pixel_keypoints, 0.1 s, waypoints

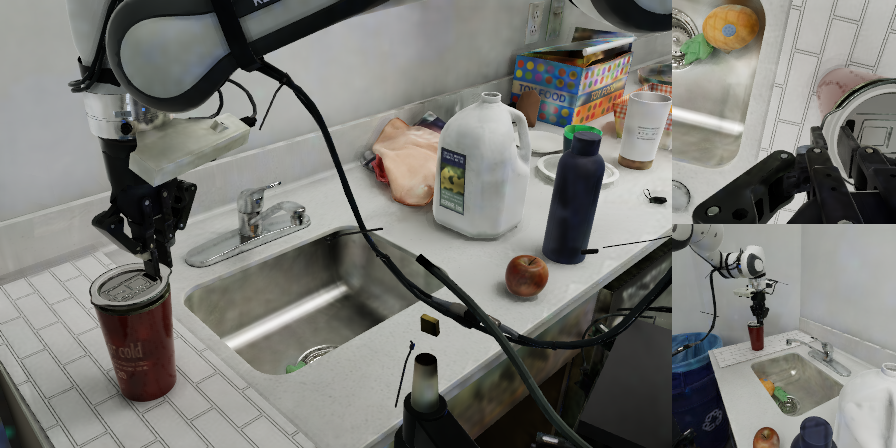R -214 46 730, 1 88 47, -57 39 -72, 16. Camera 550, 0 -88 -47

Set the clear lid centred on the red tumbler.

R309419500331551493317561508
